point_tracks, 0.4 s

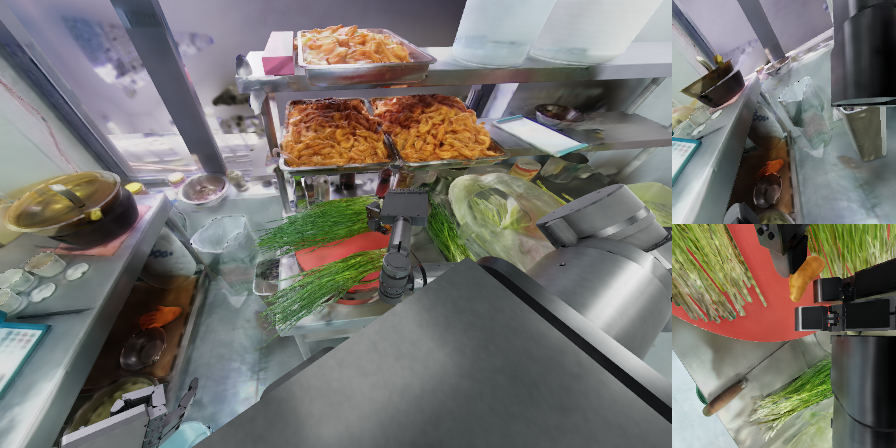R 188 16 777, 8 72 69, -87 39 -31, 20, tips -109 -53 141, -114 -82 137, -79 -88 136, -52 -80 41, -35 -101 41. L -521 451 557, -68 -23 69, 69 -52 51, 168, tips -105 4 160, -204 186 113, -181 211 113, -46 83 41, -28 103 40. Base. Head -32 48. Camera 776, 0 -67 -74
0: (394.9, 200.8, 0.694)
1: (395.9, 226.3, 0.783)
2: (386.7, 230.9, 0.771)
3: (-0.109, -0.053, 0.141)
4: (-0.114, -0.082, 0.137)
5: (-0.079, -0.088, 0.136)
6: (-0.052, -0.080, 0.041)
7: (-0.035, -0.101, 0.041)
10: (124.3, 454.9, 0.474)
11: (163.5, 376.0, 0.604)
12: (73.1, 448.1, 0.509)
13: (-0.105, 0.004, 0.160)
14: (-0.204, 0.186, 0.113)
15: (-0.181, 0.211, 0.113)
16: (-0.046, 0.083, 0.041)
17: (-0.028, 0.103, 0.040)
base: (0.000, 0.000, 0.000)
head: (-0.557, 0.838)

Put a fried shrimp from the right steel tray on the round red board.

0: (392.4, 209.3, 0.724)
1: (393.3, 233.1, 0.813)
2: (385.4, 237.1, 0.802)
4: (-0.113, -0.082, 0.138)
5: (-0.080, -0.088, 0.137)
7: (-0.035, -0.101, 0.040)
10: (124.2, 455.1, 0.474)
11: (163.4, 376.1, 0.604)
12: (73.0, 448.2, 0.509)
14: (-0.203, 0.186, 0.113)
15: (-0.181, 0.210, 0.114)
17: (-0.029, 0.103, 0.040)
head: (-0.555, 0.838)
